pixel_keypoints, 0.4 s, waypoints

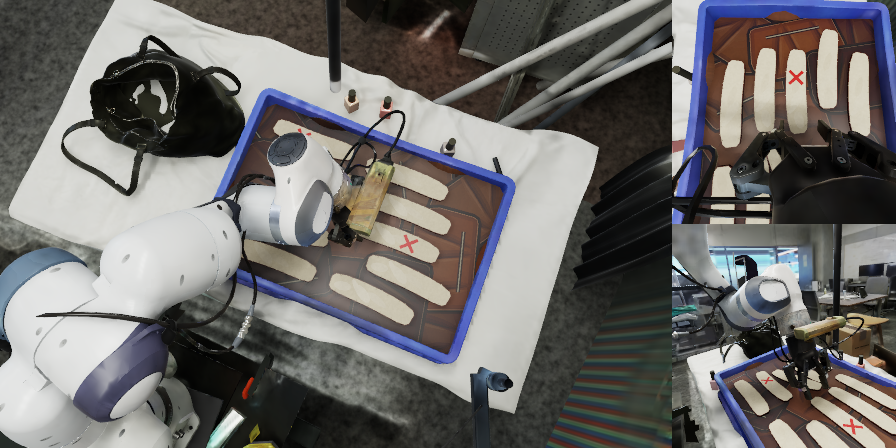R 57 0 1200, 39 35 85, -37 91 -20, 62. Camera 1272, 0 -22 -97

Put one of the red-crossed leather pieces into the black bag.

R505473526534477524519533522
